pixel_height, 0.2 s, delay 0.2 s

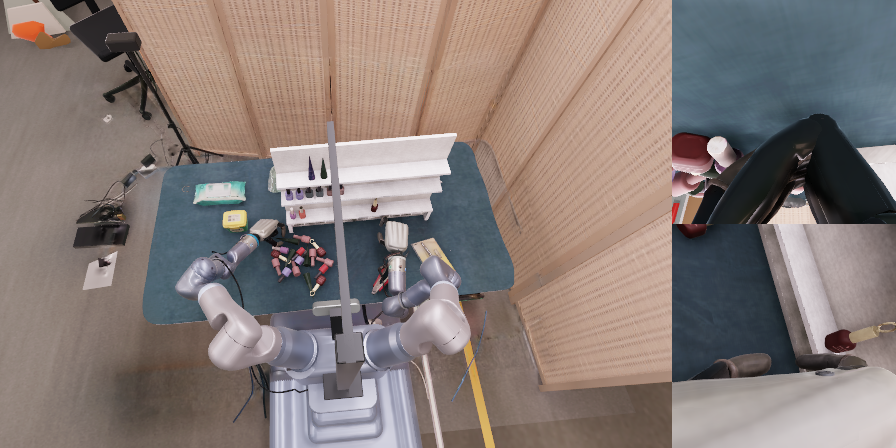R 159 1180 587, -59 61 54, 19 -54 82, 22, tips -11 94 114, -30 115 140, -36 77 107, -45 70 82, -59 66 70. L -218 1281 594, 64 75 -13, 20 0 98, 20, tips -1 92 112, 17 114 143, 21 79 91, 37 76 80, 50 77 62. Camera 1289, 0 89 46, 100 0 0

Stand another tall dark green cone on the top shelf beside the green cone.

R380230109500500500506t500500499i500499500 L283240006500501500480t499501495i500495497
